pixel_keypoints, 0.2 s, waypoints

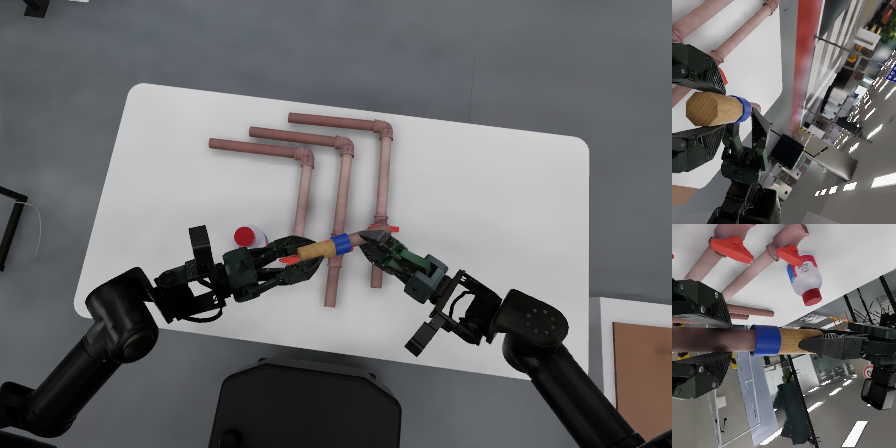R 53 27 783, -80 -54 25, 8 -52 -85, 25. L -38 53 759, 93 -27 26, 37 68 -64, 32. Camera 964, 0 -21 -98

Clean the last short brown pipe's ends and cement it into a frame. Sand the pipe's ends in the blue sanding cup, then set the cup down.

R579574499524525485527518512 L417570499482546509478538488
